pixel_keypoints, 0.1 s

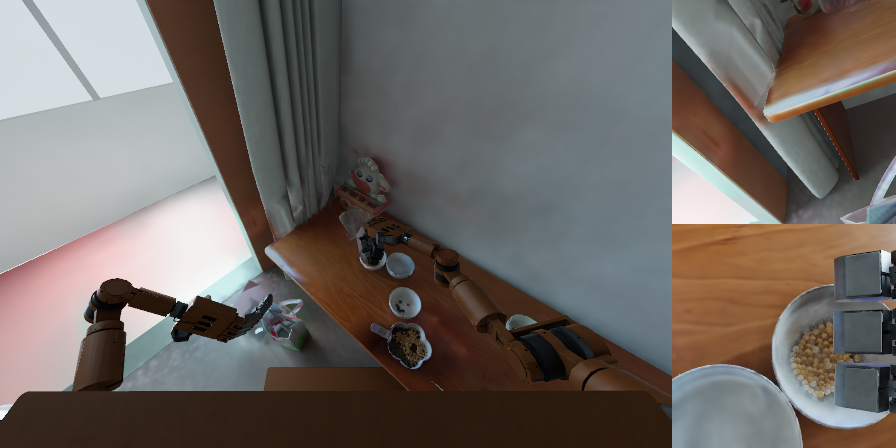R 138 144 911, -8 97 23, -23 20 -95, 47, tips -134 -51 133, -144 -103 129, -122 -131 125, -100 -159 117. L -397 261 804, -31 -49 81, 95 -23 23, 121, tips -131 38 143, -217 178 106, -192 209 105, -162 233 93. Base. Camera 880, 0 -68 -73

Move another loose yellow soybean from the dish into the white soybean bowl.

R538512503535551496534558509t500501501i500500500m500500499r500500500 L385654500i501500501m501499501r501499501 B500500500
